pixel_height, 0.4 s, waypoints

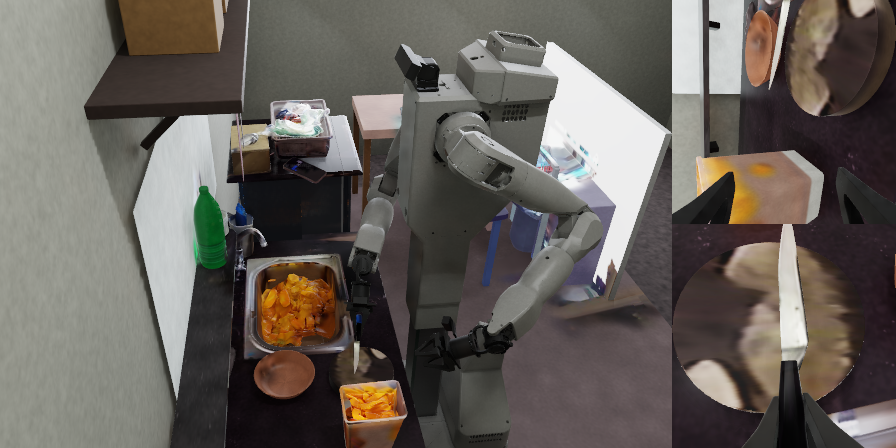R 70 1322 1334, -6 70 -71, -100 -1 7, 14. L 245 1251 1160, -88 46 9, 47 87 15, 63. Camera 1419, 0 56 83, 100 0 0

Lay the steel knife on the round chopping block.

R362347083504491498486 L423358168500500500499
